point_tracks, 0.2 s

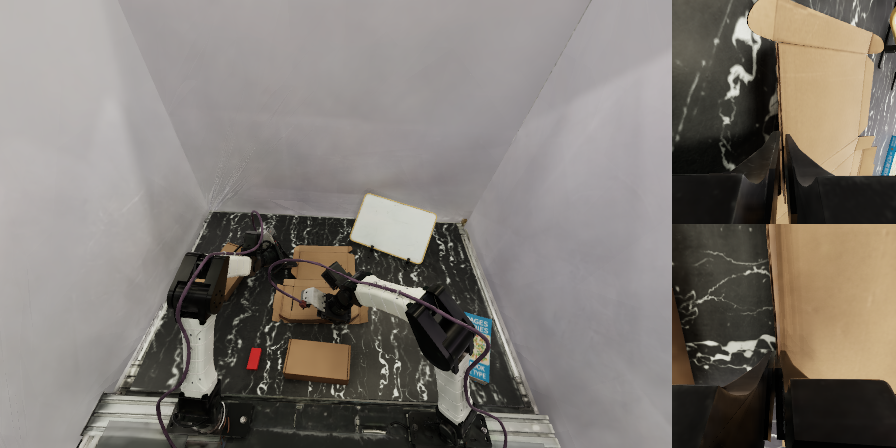R -4 316 889, -43 62 66, 4 -71 70, 3. L -161 148 1033, 58 -1 81, 69 -51 -51, 2. Camera 887, 3 -68 -73
0: (352.2, 305.5, 0.810)
1: (334.7, 324.4, 0.881)
2: (335.1, 317.7, 0.897)
10: (268.4, 267.6, 0.936)
11: (295.1, 261.8, 1.028)
12: (291.5, 264.3, 1.039)

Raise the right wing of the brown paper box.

0: (355.3, 303.5, 0.812)
1: (334.9, 324.6, 0.872)
2: (335.0, 318.7, 0.888)
10: (269.7, 268.8, 0.937)
11: (296.5, 263.7, 1.029)
12: (293.0, 266.1, 1.039)
